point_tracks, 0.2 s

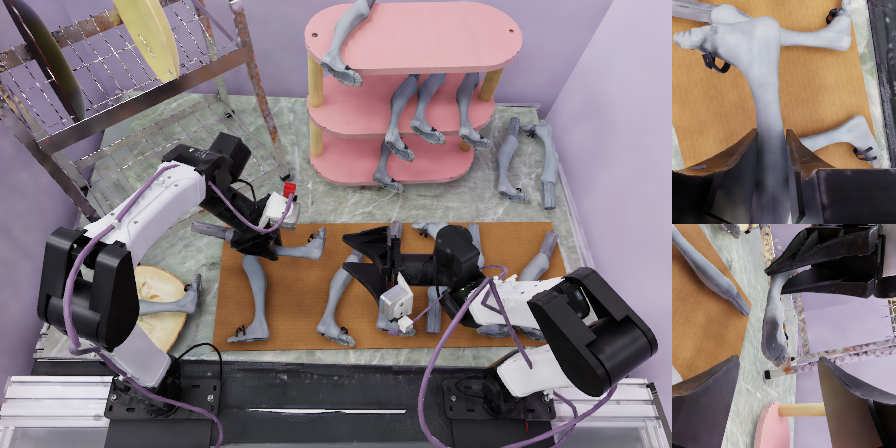R 24 57 884, -100 0 6, -3 -76 -64, 65. L -112 47 904, 70 52 50, -20 80 -56, 23. Camera 944, 3 -52 -86
0: (416.0, 255.8, 0.877)
1: (349.7, 271.7, 0.911)
2: (348.9, 237.7, 0.856)
10: (223.4, 215.4, 0.844)
11: (272.6, 259.4, 0.892)
12: (278.9, 239.9, 0.916)

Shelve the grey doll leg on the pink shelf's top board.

0: (411.5, 254.3, 0.875)
1: (345.2, 270.6, 0.910)
2: (344.2, 236.2, 0.854)
10: (223.1, 213.0, 0.840)
11: (275.3, 252.7, 0.889)
12: (279.0, 243.6, 0.899)
